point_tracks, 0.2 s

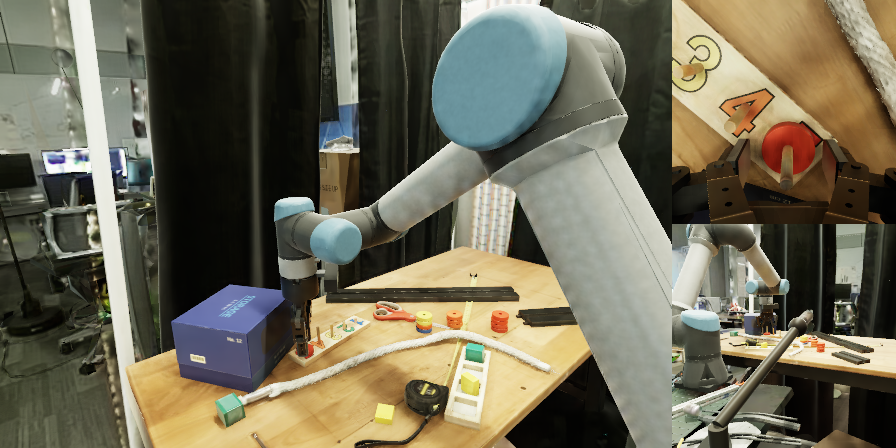R -67 247 799, 5 97 25, -3 25 -97, 48. Camera 466, -5 -97 -24
0: (300.1, 288.6, 0.769)
1: (305.8, 332.8, 0.832)
2: (302.4, 350.6, 0.766)

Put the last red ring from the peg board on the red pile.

0: (300.6, 290.0, 0.770)
1: (306.3, 334.2, 0.832)
2: (302.9, 352.0, 0.766)
